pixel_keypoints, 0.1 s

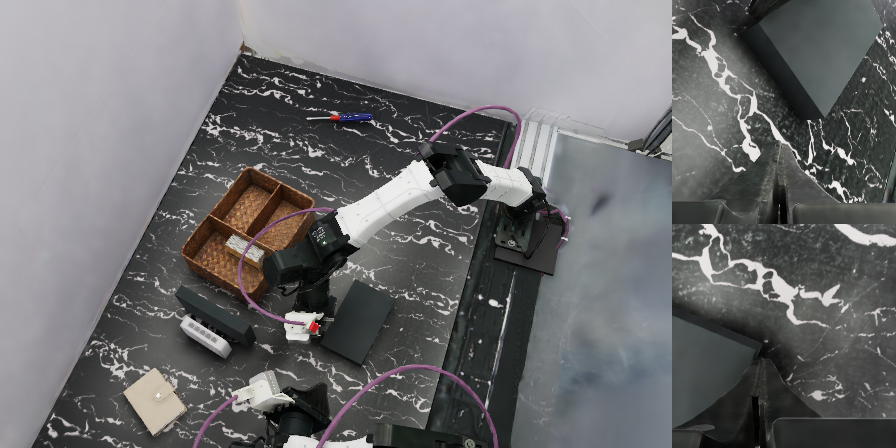R -36 224 1157, 0 96 27, -99 -4 13, 0. L -32 302 1073, 13 -64 76, 70 -49 -52, 0. Camera 1166, 0 -46 -89

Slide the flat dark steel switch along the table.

R485592504494675502484675503 L472834500486741500478746500
